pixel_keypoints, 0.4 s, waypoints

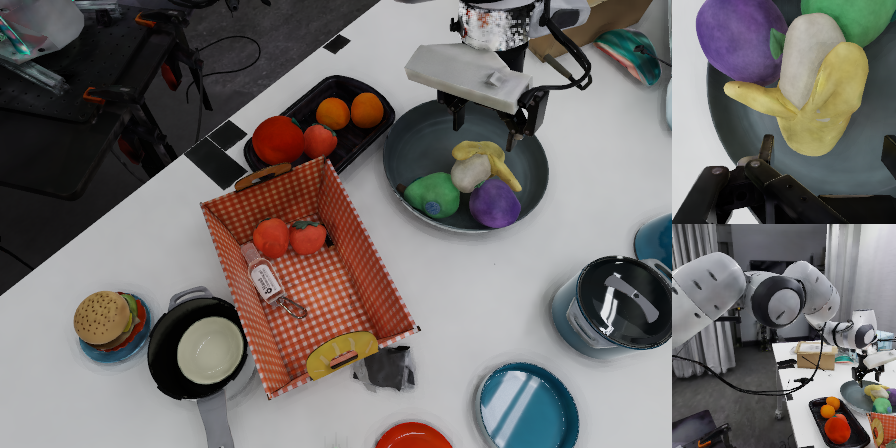R 216 -128 627, 19 56 81, -74 -45 49, 80. Camera 577, -2 -46 -89

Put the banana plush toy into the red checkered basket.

R651310567676424555619385556
